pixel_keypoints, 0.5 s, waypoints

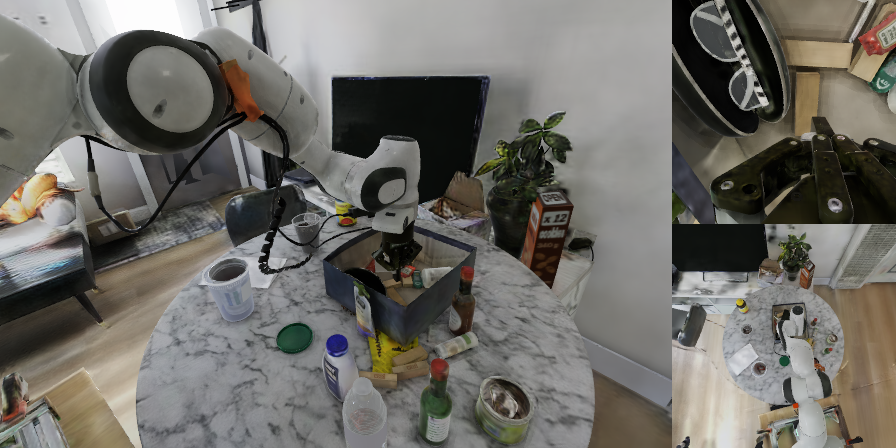R 153 130 788, 7 88 47, 94 -21 25, 0. Camera 587, -8 -88 -47

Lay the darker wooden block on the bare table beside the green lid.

R561546540555604536564600538
